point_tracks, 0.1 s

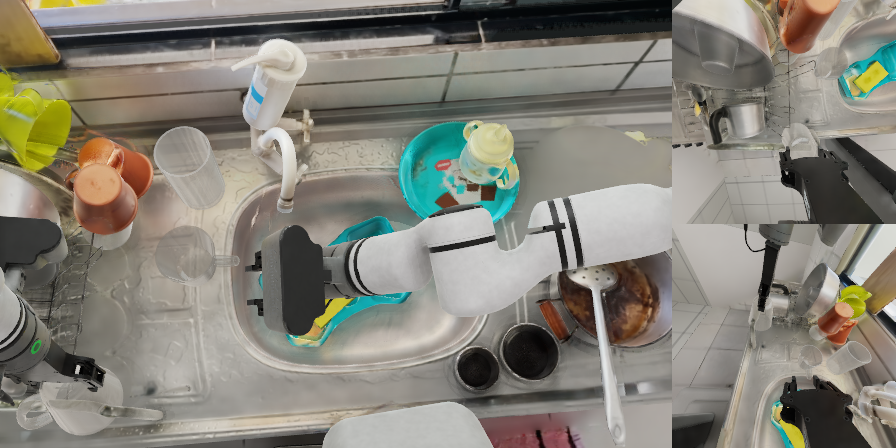R -99 76 749, -63 17 76, -8 -99 15, 37. L -317 183 697, -11 47 87, 99 7 8, 59. Camera 928, 0 -34 -94
0: (314.7, 275.1, 0.658)
1: (258.7, 307.8, 0.745)
2: (256.2, 262.1, 0.753)
10: (29.7, 351.1, 0.593)
11: (99.5, 382.2, 0.701)
12: (30.0, 378.9, 0.694)

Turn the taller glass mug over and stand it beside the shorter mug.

0: (314.6, 275.1, 0.658)
1: (258.7, 308.1, 0.744)
2: (256.1, 261.8, 0.753)
10: (18.3, 349.2, 0.573)
11: (85.2, 381.1, 0.680)
12: (27.1, 378.3, 0.675)
